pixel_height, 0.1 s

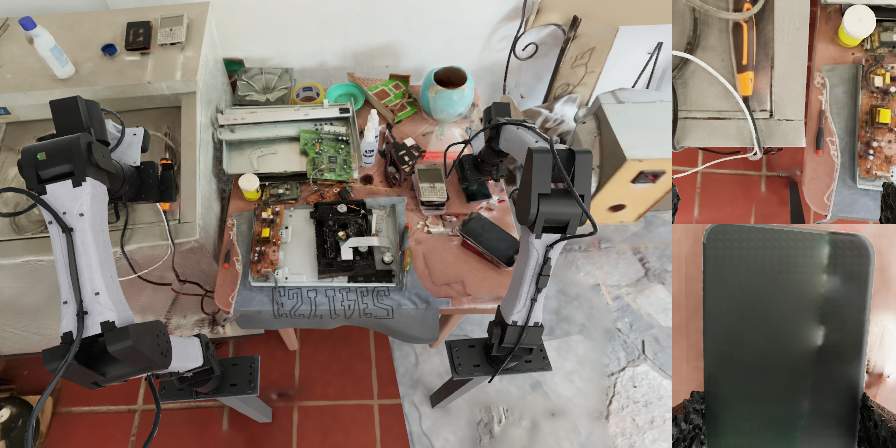R 348 859 670, -3 97 26, 99 -1 13, 68. L -357 585 439, -4 88 48, 100 0 8, 94. Camera 895, -2 85 53, 100 2 0

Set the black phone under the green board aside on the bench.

R471181021498500500487 L149190310
